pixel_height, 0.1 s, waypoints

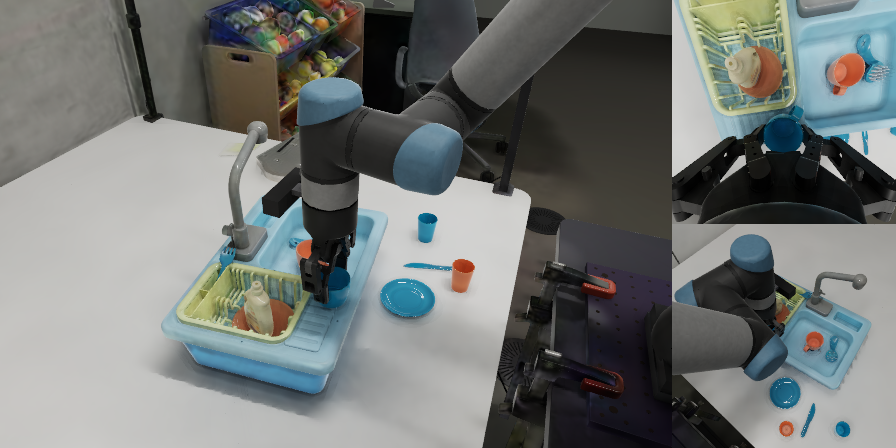R -8 504 545, 0 100 0, 43 0 90, 53. Camera 642, 0 59 81, 100 0 0

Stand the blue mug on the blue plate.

R331275154499500500460
